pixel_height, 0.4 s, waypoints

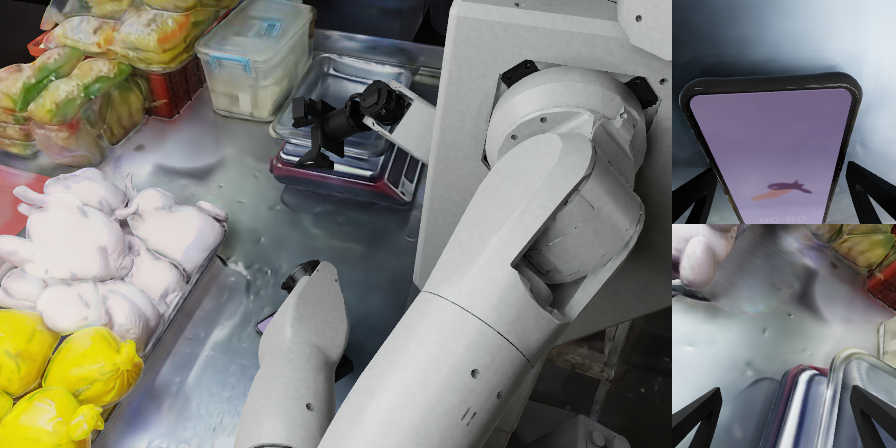R -74 729 965, -77 60 23, -4 -39 92, 89. L -58 893 595, -12 98 16, -80 0 -61, 89. Camera 911, 0 70 71, 100 0 0

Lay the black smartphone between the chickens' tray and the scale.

R299145182500500500499 L302349014500500500469
